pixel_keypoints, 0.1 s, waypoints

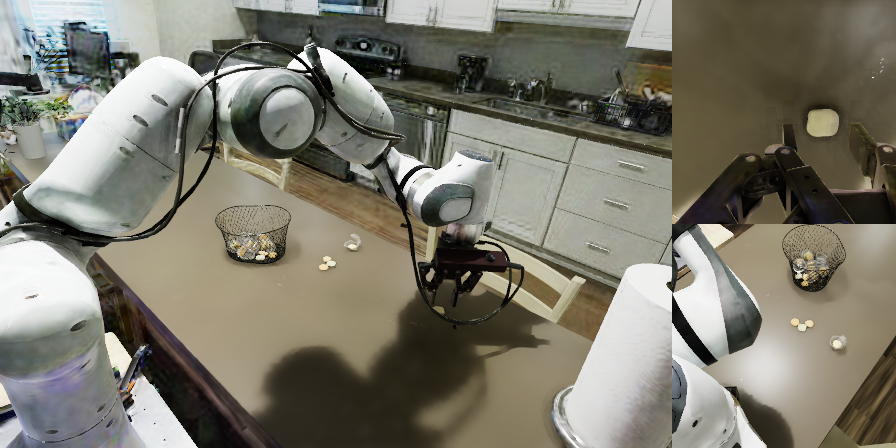R 243 172 958, -5 88 48, -100 -6 0, 44. Camera 625, 5 -88 -47

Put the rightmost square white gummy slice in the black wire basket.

R615547498618614498593611497
